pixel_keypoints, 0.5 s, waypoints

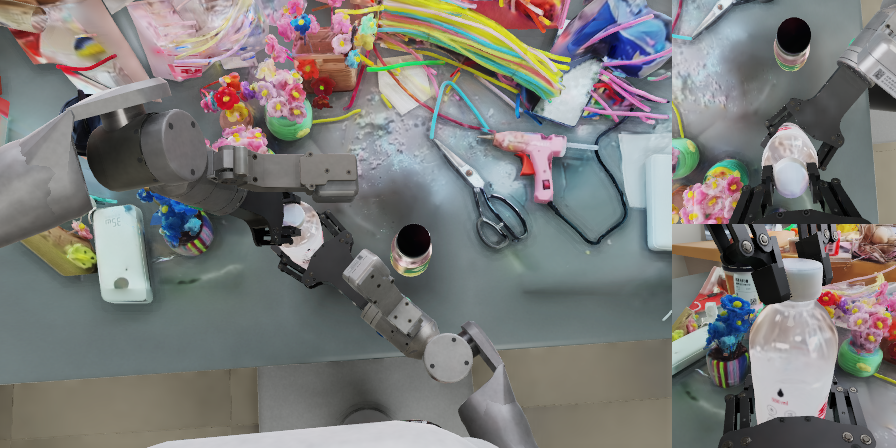R -54 11 817, -75 -62 26, 66 -74 13, 61. L -53 -9 722, 40 19 90, 3 97 -22, 31. Camera 912, -6 -22 -97

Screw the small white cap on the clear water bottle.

R527599500450530504470498497 L408419507444514502466465497
